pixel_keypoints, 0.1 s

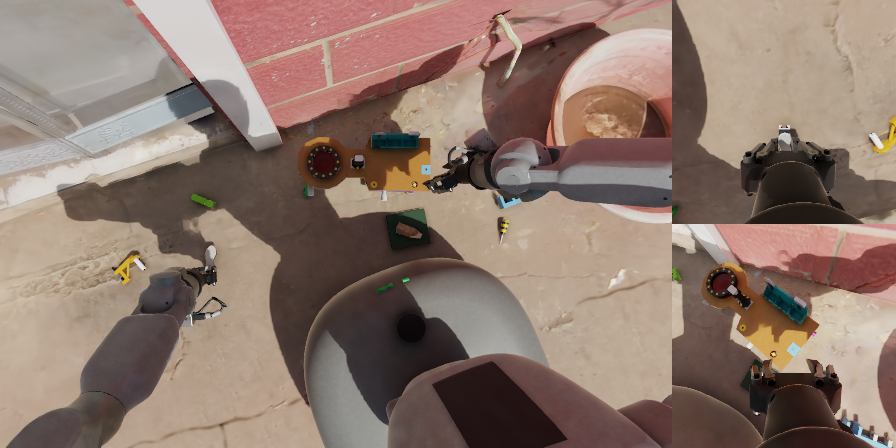R 241 -118 988, -27 -7 96, 76 -62 17, 66. L -343 121 1104, -2 -12 99, -100 6 -1, 23. Camera 1142, 0 -5 -100

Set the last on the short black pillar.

R626424500585445499612411501 L356584467367566470375565470
